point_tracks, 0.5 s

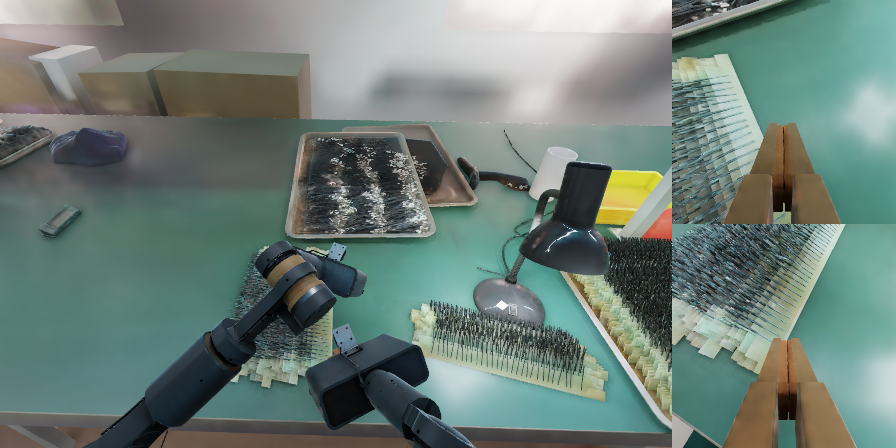R 6 215 527, -30 13 94, 90 -28 33, 0. L 6 105 653, 29 22 93, 90 28 -34, 0. Base. Camera 573, 1 -77 -64
0: (368.4, 377.7, 0.414)
1: (334.0, 356.6, 0.524)
2: (344.9, 351.6, 0.531)
10: (319.2, 270.7, 0.541)
11: (343.3, 277.3, 0.650)
12: (334.5, 274.0, 0.657)
base: (0.000, 0.000, 0.000)

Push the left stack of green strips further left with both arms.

0: (368.3, 377.9, 0.414)
1: (333.9, 356.6, 0.524)
2: (344.8, 351.6, 0.531)
10: (319.1, 270.6, 0.542)
11: (343.4, 277.3, 0.650)
12: (334.6, 274.0, 0.657)
base: (0.025, -0.001, 0.005)
